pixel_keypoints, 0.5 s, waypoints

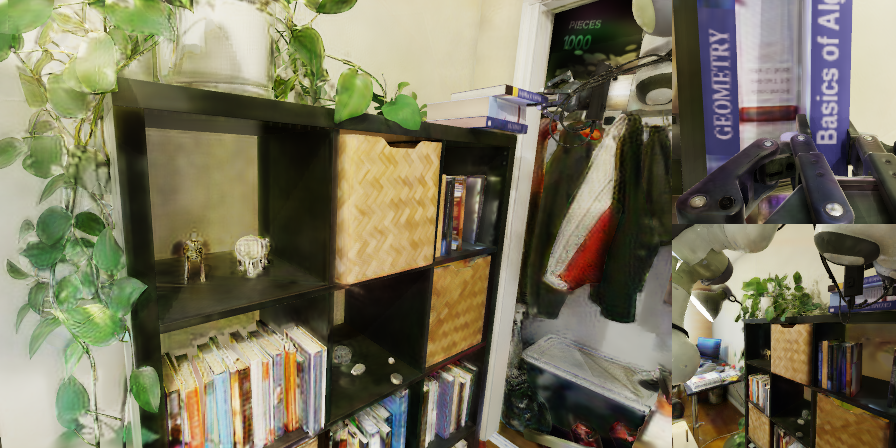R 574 -363 970, -77 -15 62, 4 -98 -19, 25. Camera -103, 3 -98 -19

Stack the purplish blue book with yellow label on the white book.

R745313500693337502696301499
